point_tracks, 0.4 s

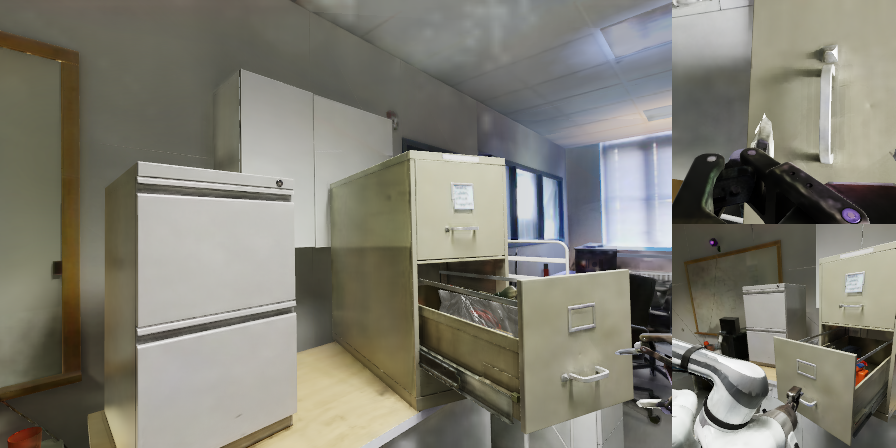R 578 305 650, -66 34 67, -15 -93 33, 88. Camera 536, -2 -100 2
0: (712.9, 375.2, 0.569)
1: (638.8, 407.3, 0.632)
2: (614.9, 348.5, 0.667)

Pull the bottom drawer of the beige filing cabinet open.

0: (723.1, 375.1, 0.557)
1: (646.3, 408.5, 0.616)
2: (621.5, 348.3, 0.652)
